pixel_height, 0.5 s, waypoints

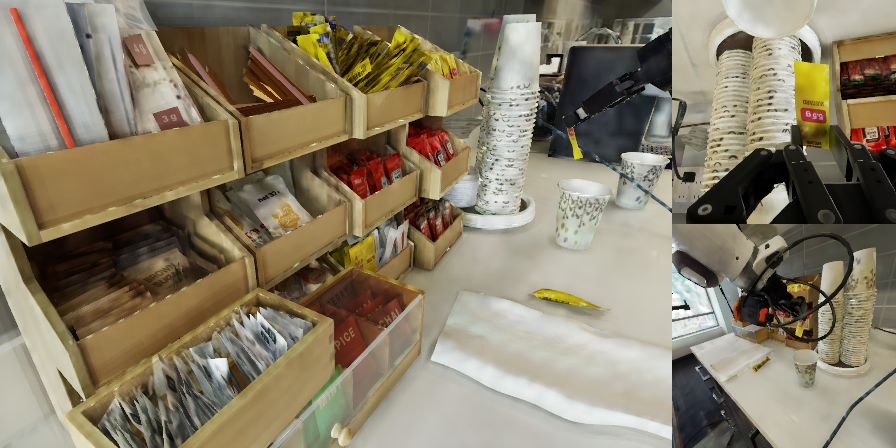R 398 135 697, -53 66 54, -72 0 -70, 30. Camera 375, -1 42 91, 100 2 0

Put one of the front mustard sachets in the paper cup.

R582132212499505499501
